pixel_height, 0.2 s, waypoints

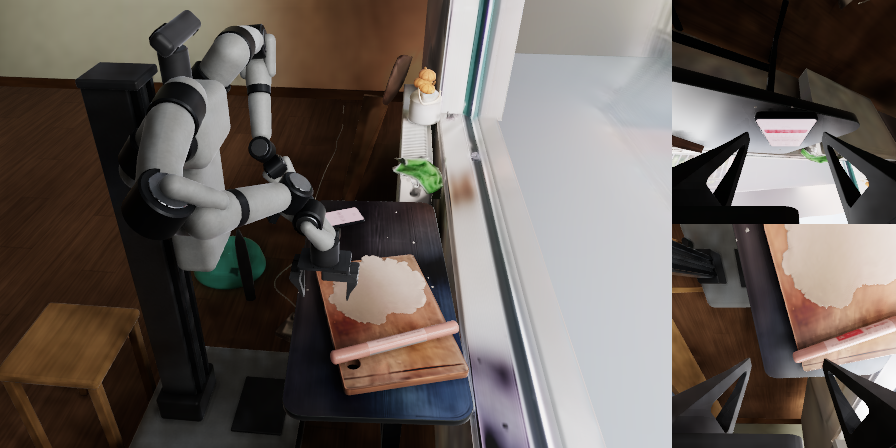R -22 768 868, 0 100 0, 99 0 -11, 89. L -61 881 1332, 50 85 17, -33 0 95, 89. Camera 914, 0 56 83, 100 0 0

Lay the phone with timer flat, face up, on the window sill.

R326292147 L314217027500499502500
